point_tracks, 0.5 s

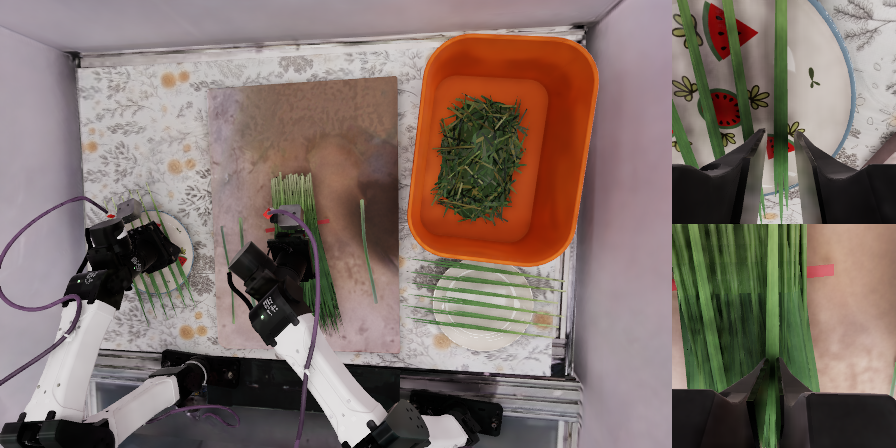R -68 60 835, 13 -47 87, 98 -4 -17, 7. L -390 59 919, 2 -33 94, 92 -36 -15, 21. Camera 872, -15 8 -99
0: (291.4, 286.0, 0.730)
1: (298.3, 252.2, 0.837)
2: (310.3, 251.8, 0.833)
10: (146.5, 271.5, 0.805)
11: (178.4, 245.9, 0.916)
12: (163.6, 252.0, 0.922)

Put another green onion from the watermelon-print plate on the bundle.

0: (290.2, 285.7, 0.723)
1: (293.5, 251.1, 0.830)
2: (312.7, 250.7, 0.823)
10: (145.2, 272.5, 0.802)
11: (174.5, 247.7, 0.913)
12: (165.4, 251.4, 0.917)
